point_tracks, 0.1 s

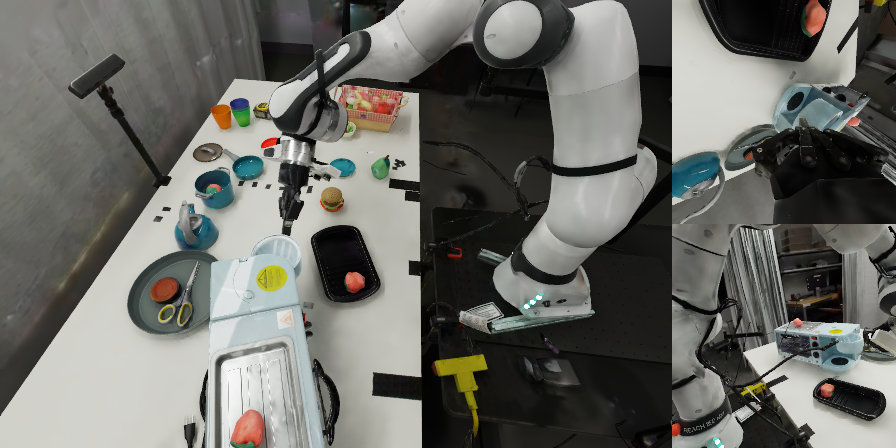R -124 17 827, -14 99 7, 44 12 -89, 0. Camera 823, 0 -63 -78
0: (292.8, 183.0, 0.819)
1: (285.2, 230.2, 0.836)
2: (287.7, 231.4, 0.818)

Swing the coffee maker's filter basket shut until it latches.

0: (296.0, 193.3, 0.795)
1: (286.9, 241.4, 0.813)
2: (289.4, 242.9, 0.795)
